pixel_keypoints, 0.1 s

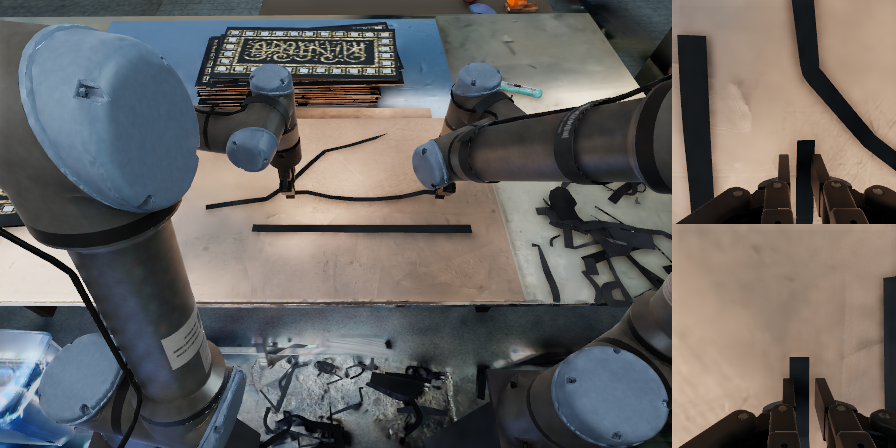R 251 -79 923, 1 57 82, -11 82 -56, 16. L -111 -79 930, 1 57 82, -3 -82 57, 16. Camera 762, -1 -57 -82

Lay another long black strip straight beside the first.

R614401496602450492603459501 L446401495453449491452458501
